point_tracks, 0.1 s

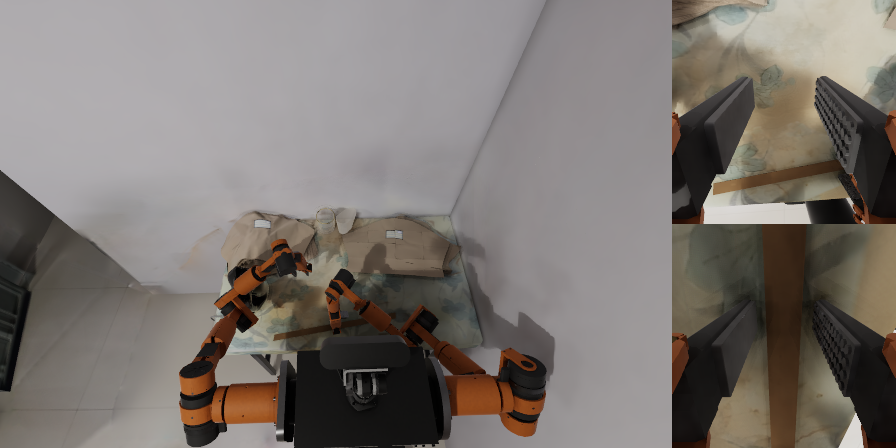R -3 412 1322, 3 57 82, 18 81 -56, 37. L -137 193 1281, 11 40 91, 99 -8 -8, 41. Camera 1338, -3 -57 -82
0: (334.3, 315.5, 1.224)
1: (334.0, 318.7, 1.338)
2: (336.5, 332.5, 1.306)
10: (294.4, 264.5, 1.172)
11: (308.8, 272.7, 1.278)
12: (293.6, 273.7, 1.284)

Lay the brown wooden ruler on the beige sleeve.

0: (334.3, 315.7, 1.227)
1: (334.0, 318.7, 1.342)
2: (336.5, 332.9, 1.309)
10: (295.0, 264.4, 1.172)
11: (309.7, 272.6, 1.279)
12: (294.1, 273.6, 1.284)
